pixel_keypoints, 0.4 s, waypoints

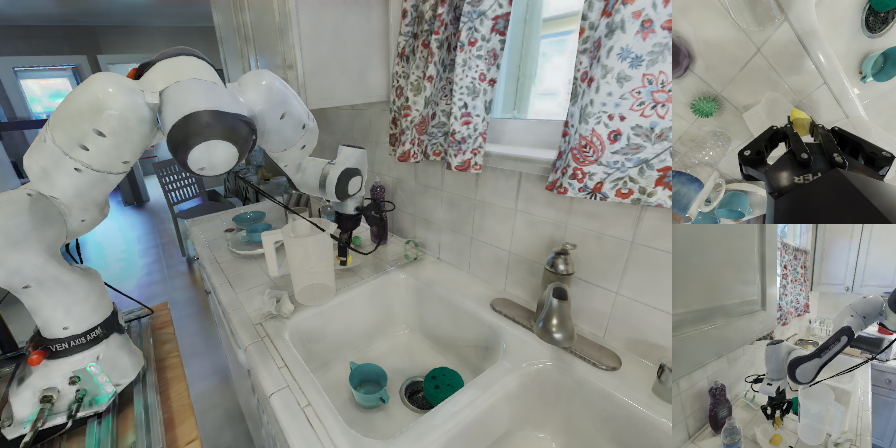R 25 108 1009, -6 90 43, -18 41 -89, 30. Camera 532, -8 -92 -39

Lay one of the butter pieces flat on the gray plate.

R509491490506540485505550493
